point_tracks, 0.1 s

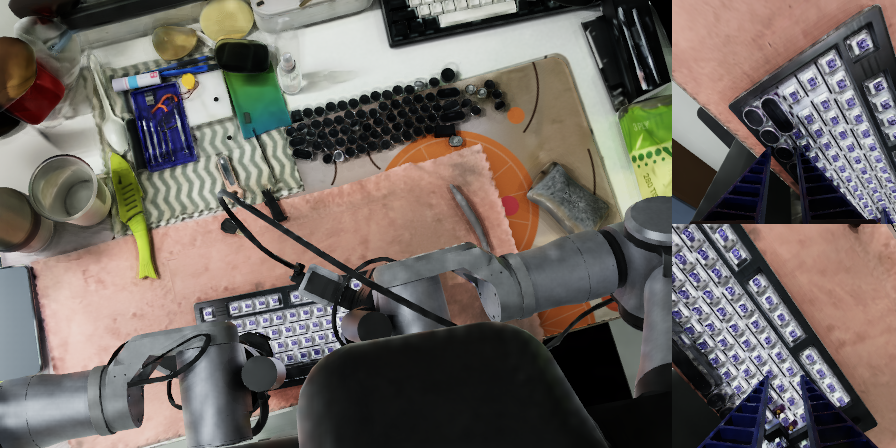R 38 115 1070, -22 7 97, 40 -91 15, 33. L -112 211 1055, 0 17 99, 36 -92 15, 27. Camera 1113, 0 -16 -99
0: (388.6, 311.4, 0.954)
1: (355.7, 325.5, 1.066)
2: (370.8, 289.8, 1.074)
10: (242.8, 382.5, 0.937)
11: (259.7, 363.0, 1.059)
12: (246.6, 395.8, 1.051)

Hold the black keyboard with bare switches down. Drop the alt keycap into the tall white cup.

0: (388.6, 311.4, 0.954)
1: (355.7, 325.3, 1.066)
2: (370.7, 290.0, 1.074)
10: (242.8, 382.4, 0.937)
11: (256.0, 372.1, 1.057)
12: (250.5, 386.1, 1.054)
